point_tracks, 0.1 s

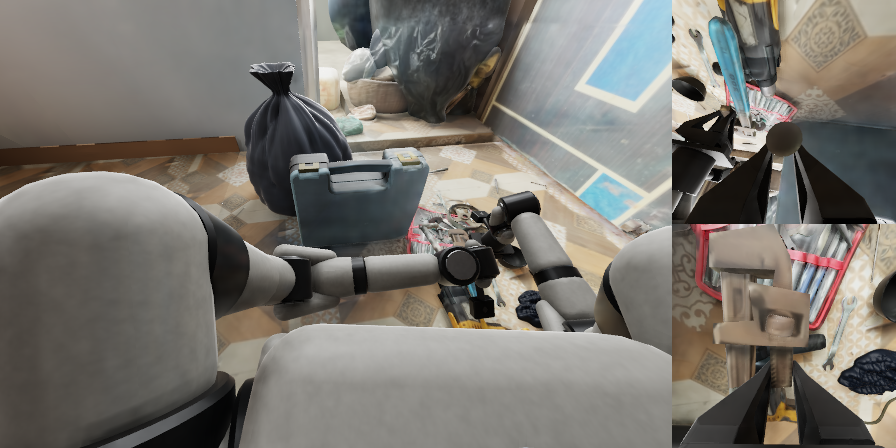R 435 101 707, 0 55 83, 100 0 -1, 22. L 305 116 587, 11 26 96, -98 16 7, 21. Base. Camera 733, 0 -69 -73
0: (498.2, 237.1, 0.607)
1: (468.6, 256.5, 0.708)
2: (482.2, 256.5, 0.707)
10: (475.9, 264.4, 0.472)
11: (445.6, 269.8, 0.589)
12: (461.6, 267.4, 0.586)
base: (0.000, 0.000, 0.000)

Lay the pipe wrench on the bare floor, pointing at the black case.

0: (498.3, 237.3, 0.607)
1: (472.2, 256.6, 0.707)
2: (478.6, 256.6, 0.707)
10: (475.9, 264.4, 0.472)
11: (449.7, 269.2, 0.588)
12: (457.5, 268.0, 0.587)
base: (-0.003, -0.009, 0.020)
